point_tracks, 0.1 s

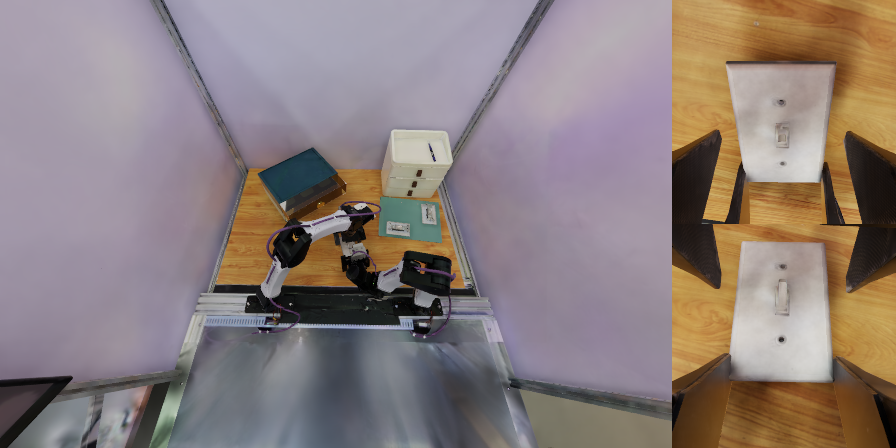R 71 147 987, -24 -62 74, 97 -23 12, 70. L 57 82 1000, -7 24 97, 98 -19 11, 85. Camera 954, 0 -50 -86
0: (359.8, 277.0, 0.897)
1: (342.1, 258.3, 0.981)
2: (360.7, 253.5, 0.992)
10: (351.8, 236.9, 0.884)
11: (359.1, 239.3, 1.006)
12: (337.3, 243.7, 0.994)

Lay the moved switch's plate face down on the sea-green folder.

0: (359.8, 277.0, 0.897)
1: (343.5, 257.9, 0.982)
2: (359.3, 253.8, 0.991)
10: (351.7, 237.7, 0.889)
11: (358.6, 240.1, 1.012)
12: (336.9, 244.3, 0.999)
